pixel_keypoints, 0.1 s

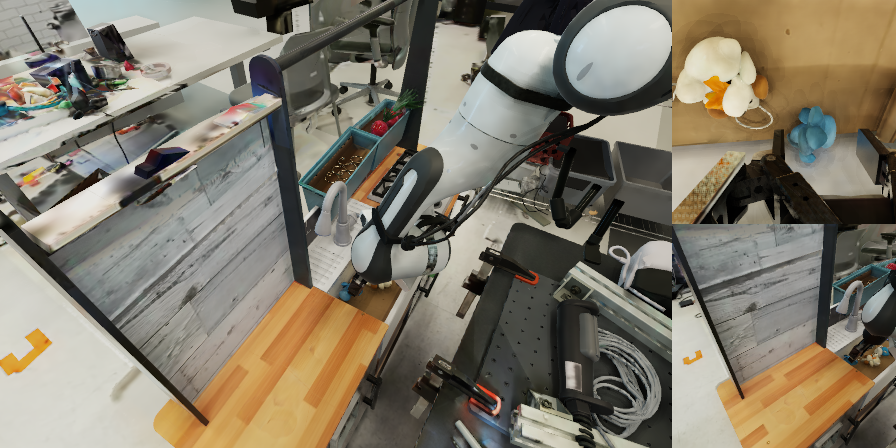R 57 155 875, -26 65 72, -49 55 -67, 56. Camera 800, 0 -70 -71

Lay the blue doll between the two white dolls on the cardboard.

R535557520526579520512612515
